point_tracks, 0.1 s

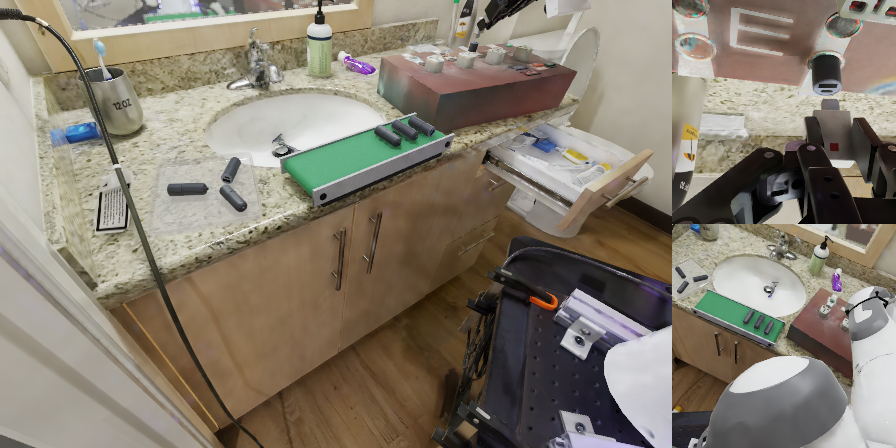R 370 -492 800, -39 16 90, -83 36 -43, 23. Camera 354, 4 -71 -70
0: (532.5, -16.9, 0.692)
1: (492.1, 22.8, 0.810)
2: (480.9, 24.6, 0.791)

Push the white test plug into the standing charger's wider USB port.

0: (531.3, -13.3, 0.696)
1: (488.4, 26.3, 0.809)
2: (483.3, 27.2, 0.801)
